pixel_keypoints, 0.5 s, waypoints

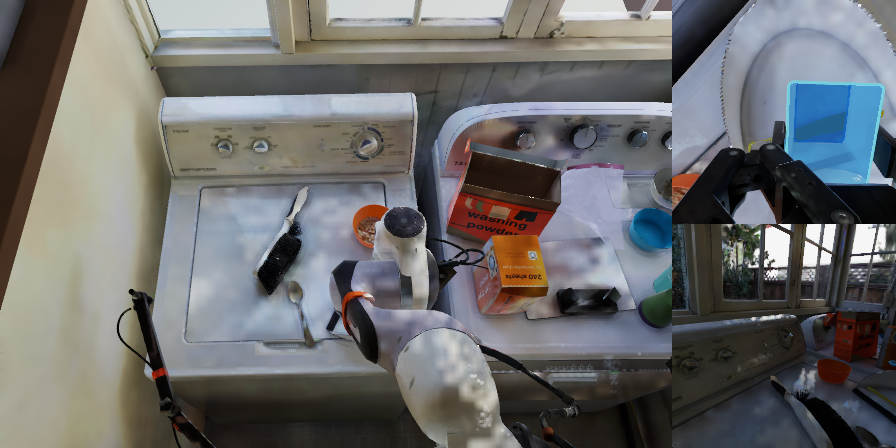R 112 161 1173, 0 48 88, -69 63 -35, 59. Camera 1239, 0 -47 -88

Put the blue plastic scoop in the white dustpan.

R554593547555612538545631550
